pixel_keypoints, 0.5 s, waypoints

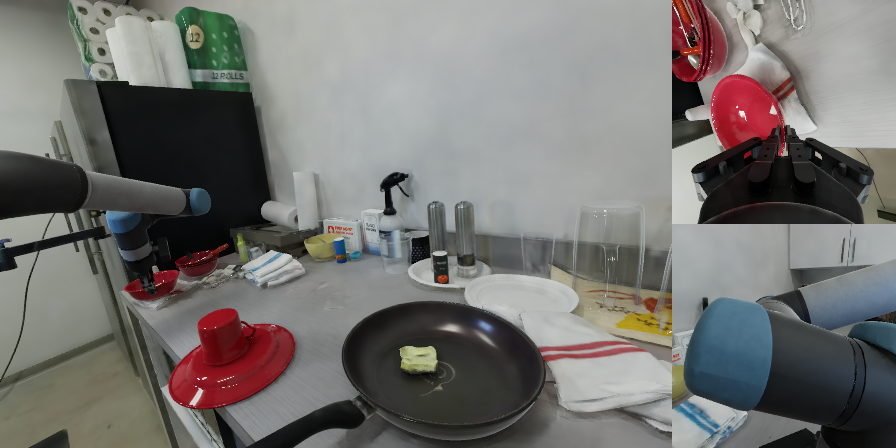R -590 207 953, -10 80 59, 50 55 -67, 7. Camera 392, -14 -97 -22

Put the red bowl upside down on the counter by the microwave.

R296513423308558426309562432
